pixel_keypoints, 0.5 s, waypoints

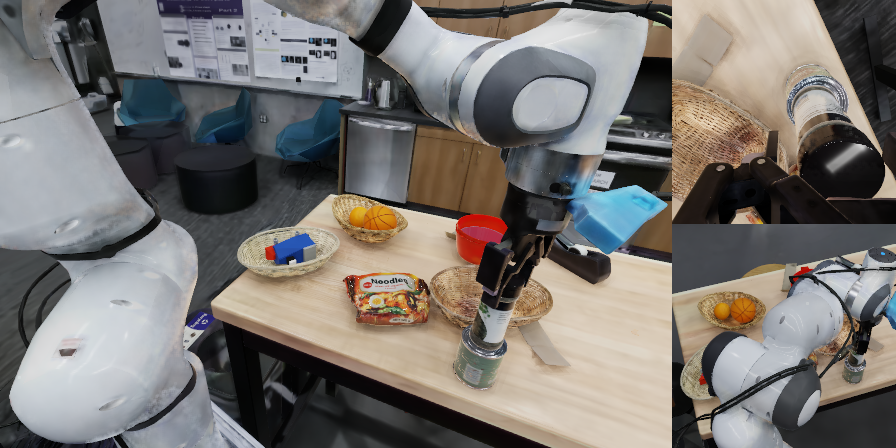R 239 97 494, -4 87 50, -80 27 -53, 76. Camera 497, 2 -87 -49

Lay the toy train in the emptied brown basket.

R701407437693524435648547455
